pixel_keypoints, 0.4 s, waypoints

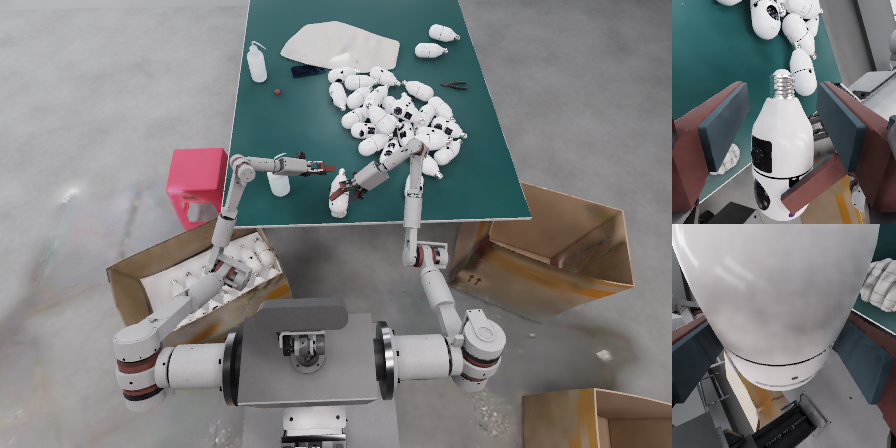R 6 -79 1251, -75 52 41, 57 20 79, 65. L -27 -183 1231, 81 -2 58, 58 -7 -81, 47. Camera 1188, 0 -48 -88

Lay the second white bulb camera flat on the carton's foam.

R529437500498463513505468487 L477419529510420532500425524
